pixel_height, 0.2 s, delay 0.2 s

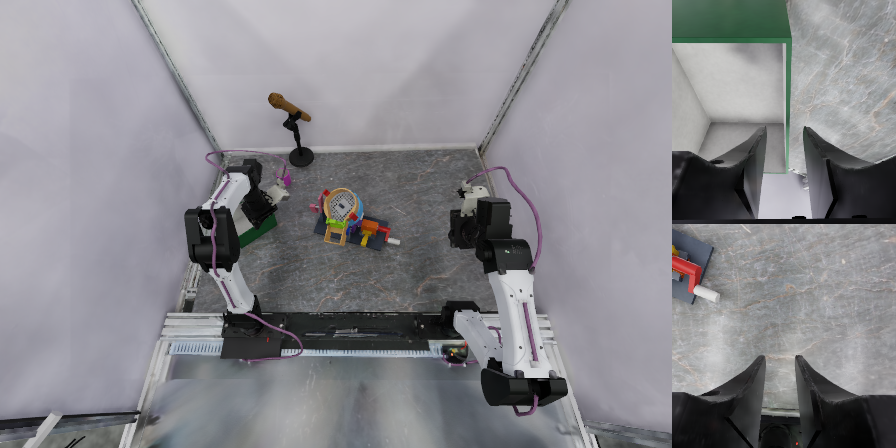R 301 733 382, -4 70 71, 100 -1 6, 27. L -324 877 514, 1 100 4, 61 3 -79, 30. Camera 971, -4 87 50, 100 5 0

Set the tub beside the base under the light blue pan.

R456233238500500500501 L257226079496500501501
